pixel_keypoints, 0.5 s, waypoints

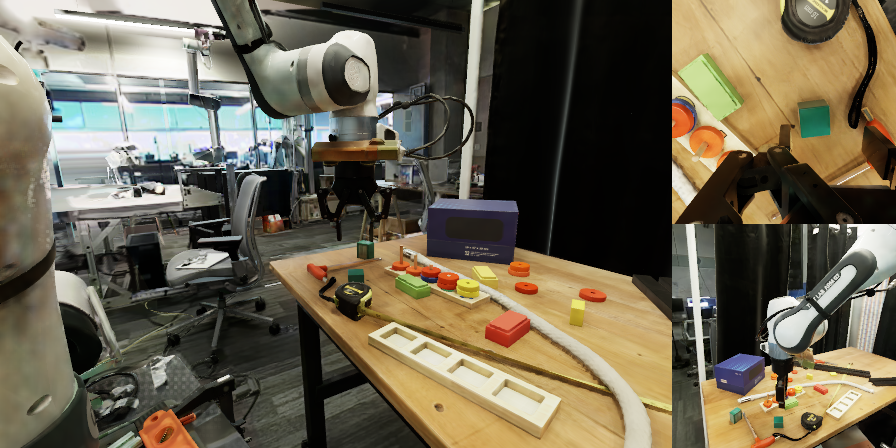R 37 24 632, 3 98 20, -99 -1 15, 53. Camera 261, -3 -98 -21

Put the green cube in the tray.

R519484551539570559500572544
